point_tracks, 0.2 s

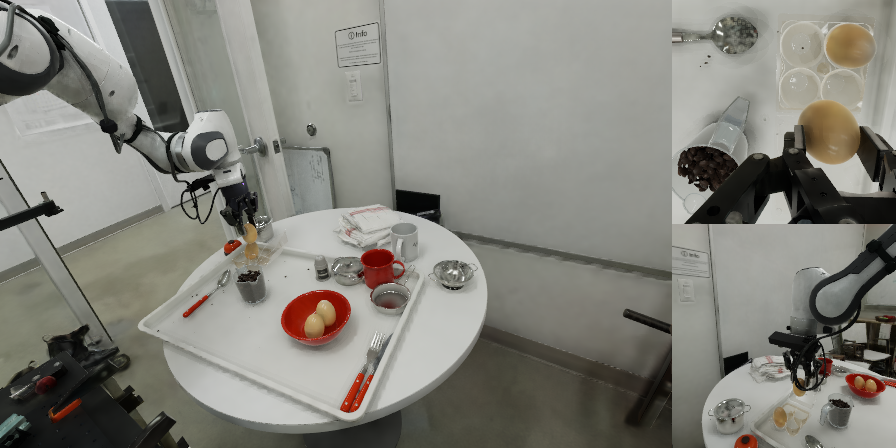R -263 12 992, 16 87 48, 46 -49 74, 39. Camera 585, -14 -88 -46
0: (236.2, 191.5, 0.935)
1: (241.6, 233.1, 0.970)
2: (254.6, 223.2, 1.014)

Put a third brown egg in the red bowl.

0: (236.8, 183.2, 0.843)
1: (246.8, 226.2, 0.890)
2: (251.6, 222.8, 0.905)
